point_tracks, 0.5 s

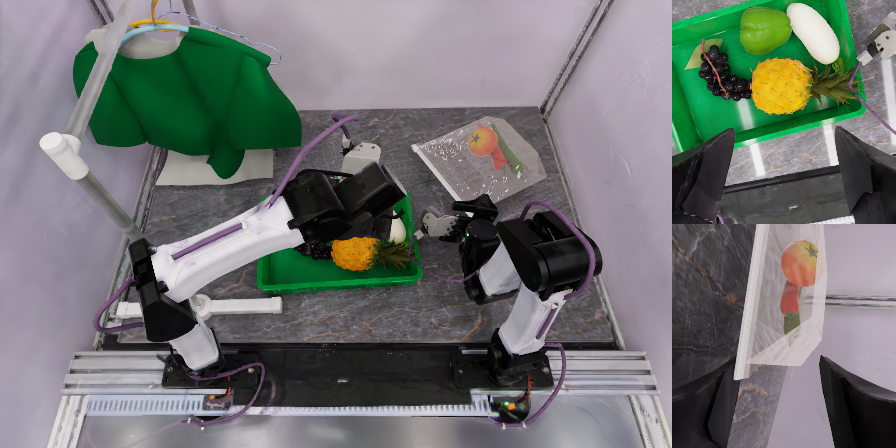R 339 -40 1019, 6 -71 70, 15 -69 -71, 64. L 37 -12 791, 17 -22 96, 98 14 -14, 83. Camera 942, -3 -50 -87
0: (486.5, 244.9, 0.935)
1: (470.7, 219.6, 1.049)
2: (484.0, 194.8, 0.989)
10: (346.4, 233.2, 0.676)
11: (383.3, 221.5, 0.784)
12: (328.8, 213.9, 0.799)

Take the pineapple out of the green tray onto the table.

0: (499.7, 245.2, 0.848)
1: (474.2, 223.7, 0.967)
2: (498.1, 196.6, 0.920)
10: (347.1, 232.5, 0.677)
11: (384.0, 220.1, 0.784)
12: (329.1, 212.8, 0.799)
